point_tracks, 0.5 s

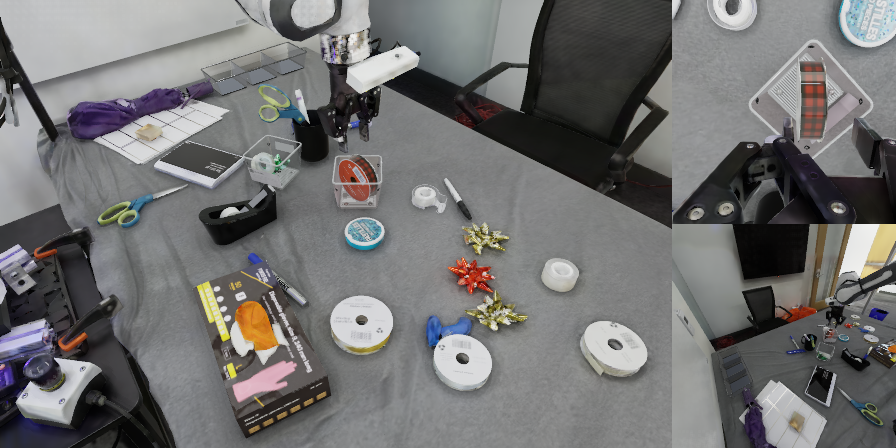R 35 -164 877, 10 76 64, -76 48 -44, 52. Camera 615, -6 -74 -67
0: (348.7, 82.7, 0.800)
1: (367.3, 134.2, 0.893)
2: (340.1, 148.6, 0.861)

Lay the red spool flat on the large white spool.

0: (354.0, 79.0, 0.794)
1: (370.5, 131.2, 0.889)
2: (342.6, 144.8, 0.858)
